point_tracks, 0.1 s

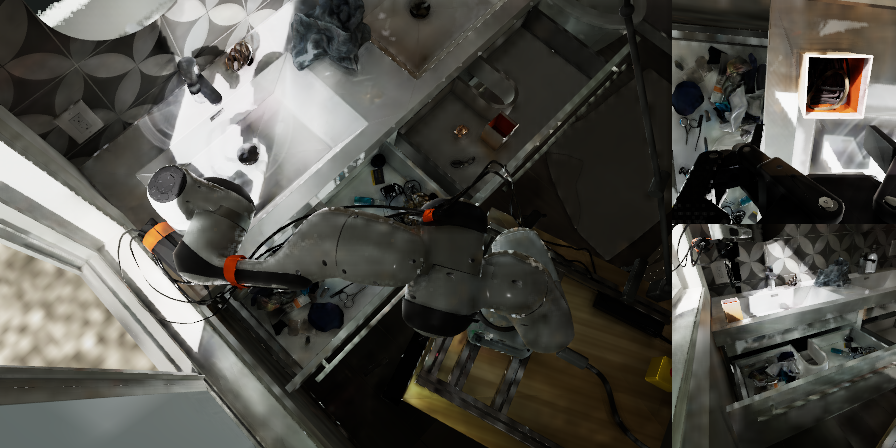R -285 37 1158, -2 31 95, -75 -64 19, 83. Camera 1240, 0 -30 -95
0: (199.4, 224.3, 1.044)
1: (227.9, 254.7, 1.148)
2: (196.6, 226.0, 1.168)

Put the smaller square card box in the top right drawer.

0: (180.2, 226.7, 1.041)
1: (211.6, 256.3, 1.146)
2: (180.4, 227.6, 1.166)
